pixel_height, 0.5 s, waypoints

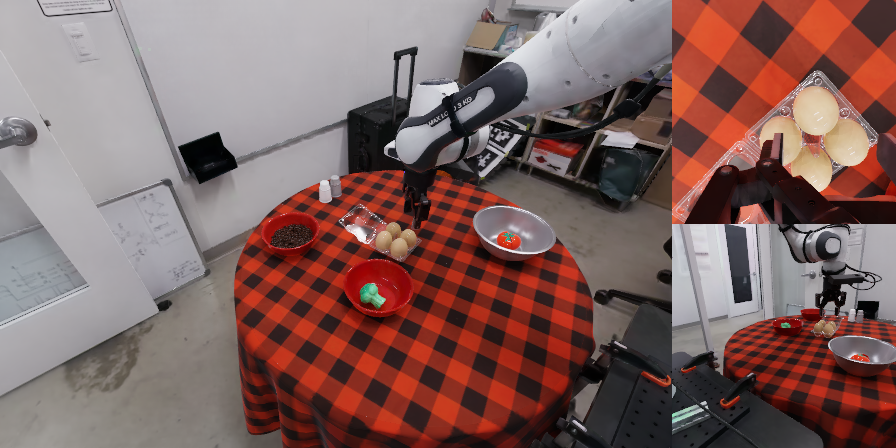R 176 542 680, -4 100 0, 12 0 -99, 66. Camera 651, -2 63 78, 100 4 0

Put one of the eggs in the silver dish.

R410239036500502495501
